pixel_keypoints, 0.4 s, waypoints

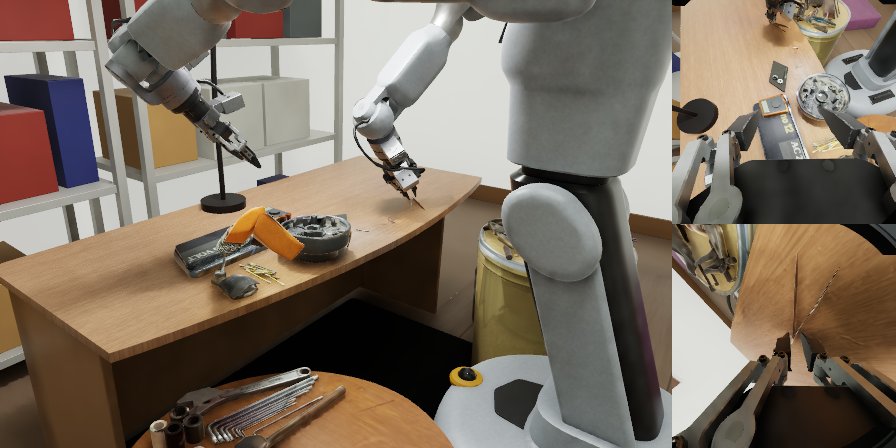R 210 -79 1424, 41 59 70, -85 52 6, 18. L -178 -129 1053, 55 56 62, 56 30 -77, 83. Camera 448, 1 -93 -35

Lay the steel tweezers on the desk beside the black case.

R568391523584447500567455496 L374347500426415498403399502
